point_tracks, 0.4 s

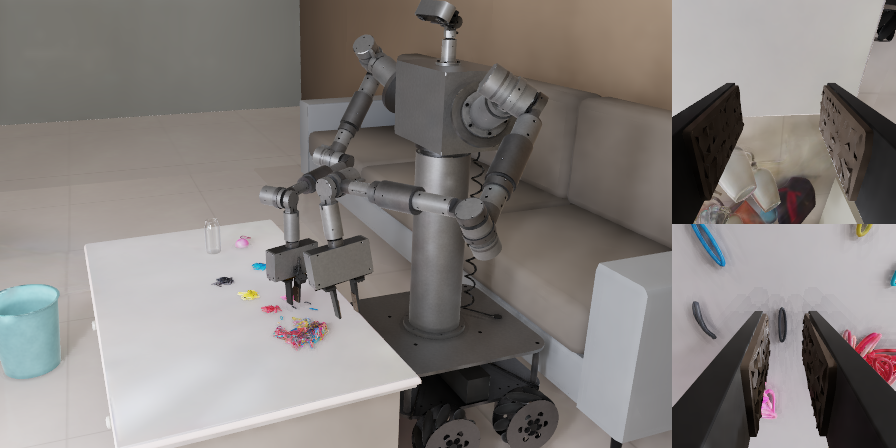R -122 212 1943, 0 94 34, -78 21 -59, 16. L 26 200 1601, 16 95 28, 90 -26 34, 40. Camera 897, 0 -94 -34
0: (292.4, 259.6, 1.902)
1: (298.5, 296.6, 1.953)
2: (288.2, 300.1, 1.932)
10: (338.8, 261.8, 1.567)
11: (358.3, 305.3, 1.611)
12: (335.5, 312.9, 1.591)

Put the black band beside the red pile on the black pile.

0: (292.8, 263.4, 1.906)
1: (299.0, 300.2, 1.957)
2: (288.6, 303.8, 1.936)
10: (338.7, 261.8, 1.567)
11: (358.2, 305.4, 1.611)
12: (335.5, 312.9, 1.591)
